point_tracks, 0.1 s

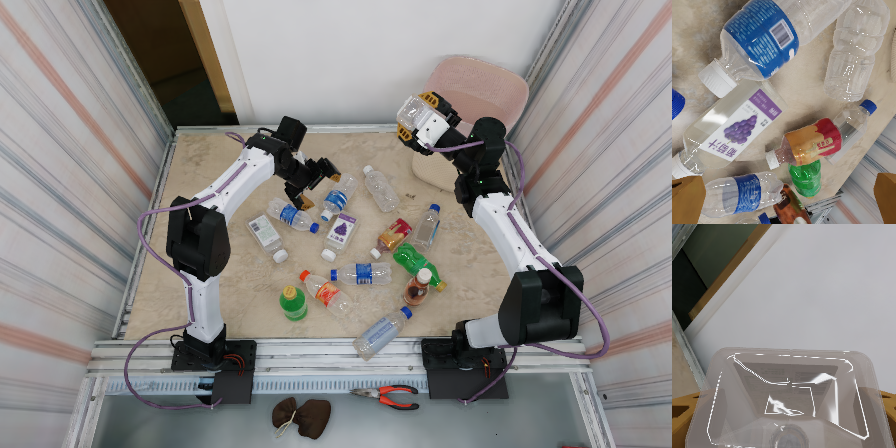R 165 -242 792, -64 -69 33, 56 -72 -41, 62. L -34 -86 966, 56 33 76, 71 -66 -24, 83. Camera 962, -1 -49 -87
0: (454.0, 146.6, 0.751)
1: (400.5, 127.7, 0.808)
2: (425.1, 95.7, 0.775)
10: (293.3, 171.7, 0.875)
11: (336.9, 177.9, 0.954)
12: (309.4, 204.7, 0.978)

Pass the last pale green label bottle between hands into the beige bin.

0: (456.2, 143.9, 0.740)
1: (402.7, 122.7, 0.794)
2: (426.6, 92.5, 0.761)
10: (283.6, 181.4, 0.854)
11: (324.2, 191.3, 0.947)
12: (293.3, 217.2, 0.957)
